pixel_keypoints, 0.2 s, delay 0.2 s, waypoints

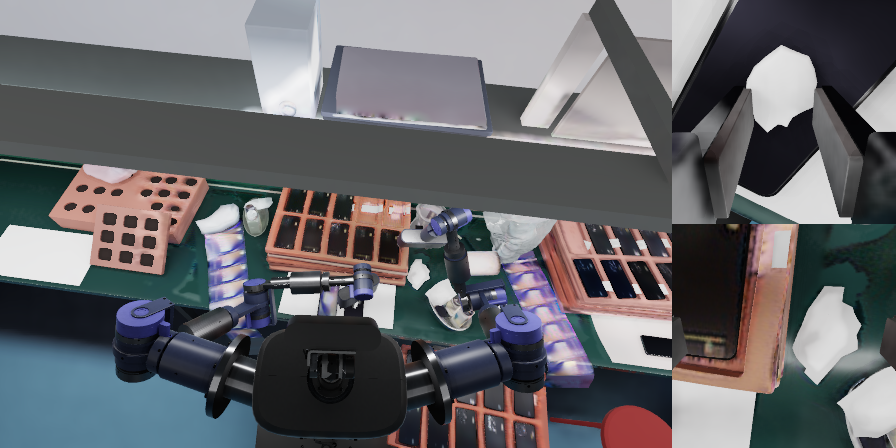R 290 82 1325, -2 25 97, 100 3 1, 88. L 77 309 1390, -2 53 84, 87 -40 28, 26. Camera 1371, 3 -53 -85

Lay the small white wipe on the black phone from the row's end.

R585523501564532501590533500 L522602502527613504512624500
